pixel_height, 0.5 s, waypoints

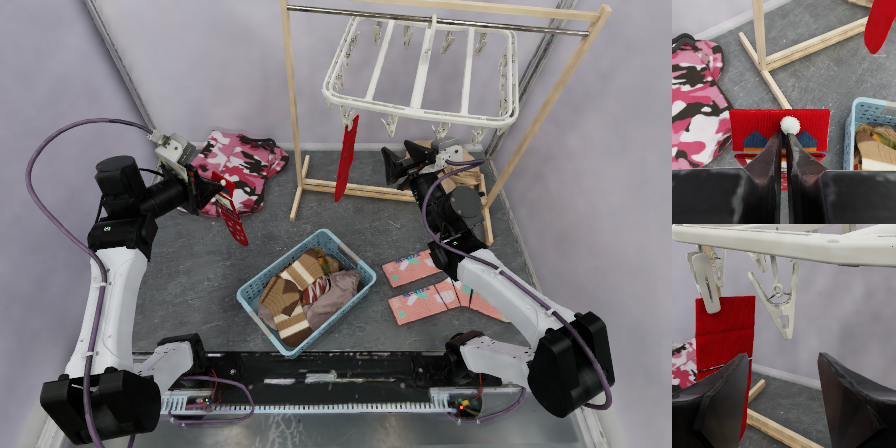R 140 511 552, -38 -37 85, 91 -1 41, 49. L -241 576 500, 59 22 78, 80 -5 -60, 2. Camera 891, 2 82 57, 100 -2 0

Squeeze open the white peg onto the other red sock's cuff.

R398145388501499501501 L216179335507502499498
